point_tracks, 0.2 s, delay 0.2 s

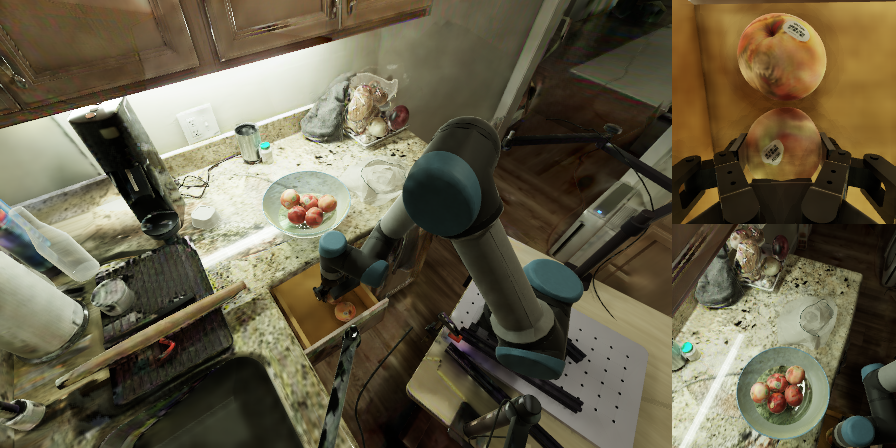R -10 234 1050, 0 64 77, -83 43 -36, 59. Camera 832, 0 -64 -77
0: (332.9, 275.3, 0.957)
1: (342.7, 287.6, 1.064)
2: (323.2, 299.4, 1.036)

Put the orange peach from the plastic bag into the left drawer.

0: (333.0, 276.1, 0.960)
1: (345.0, 287.0, 1.070)
2: (320.8, 301.6, 1.035)
